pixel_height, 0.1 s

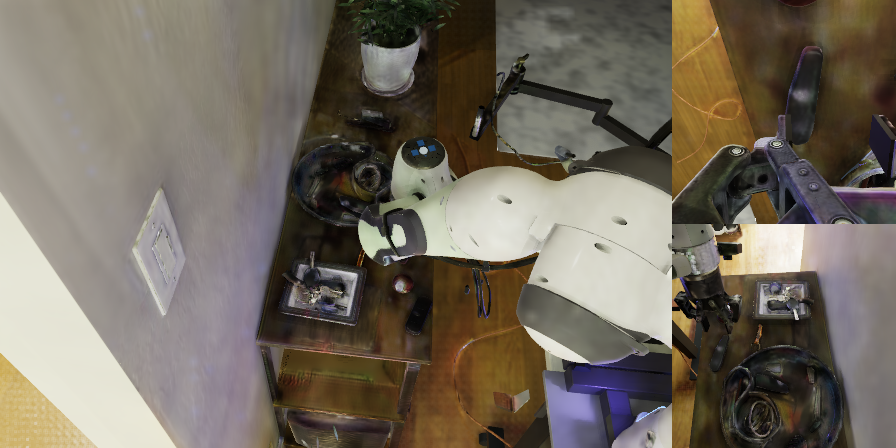R 153 957 744, 4 96 27, -95 -4 30, 53. Camera 1046, 0 78 63, 100 0 0

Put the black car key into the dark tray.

R395234086497498500499
